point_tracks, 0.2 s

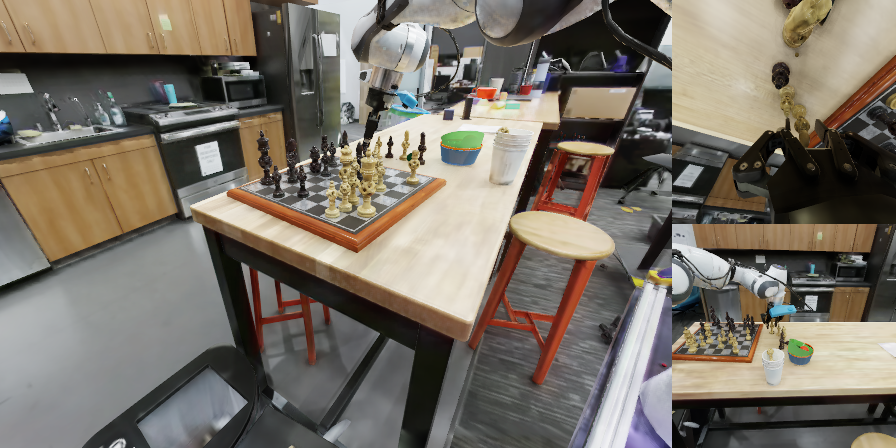R 94 -247 902, -23 83 51, -17 48 -86, 48. Camera 273, -2 -87 -49
0: (377.7, 105.3, 0.841)
1: (366.7, 142.5, 0.932)
2: (365.1, 147.9, 0.873)

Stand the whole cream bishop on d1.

0: (378.1, 104.9, 0.842)
1: (367.0, 142.1, 0.932)
2: (365.4, 147.4, 0.873)
